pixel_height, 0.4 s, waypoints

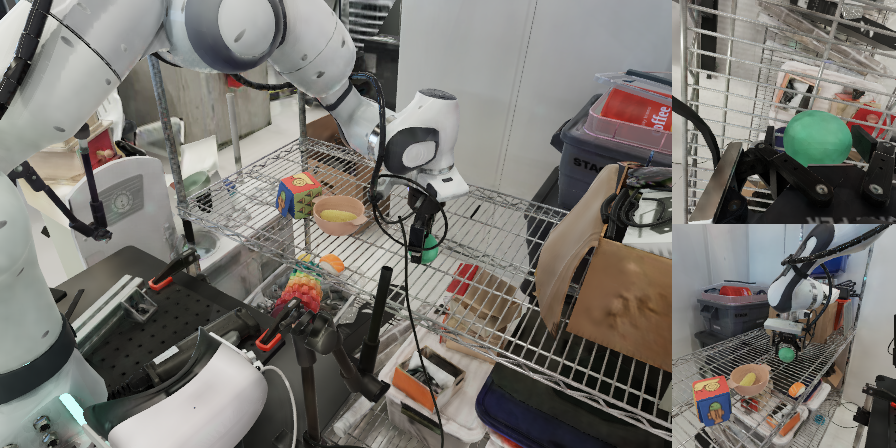R 179 628 835, 1 100 0, 37 0 93, 85. Camera 655, 0 56 83, 100 0 0

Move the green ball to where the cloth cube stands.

R423251023500500501439
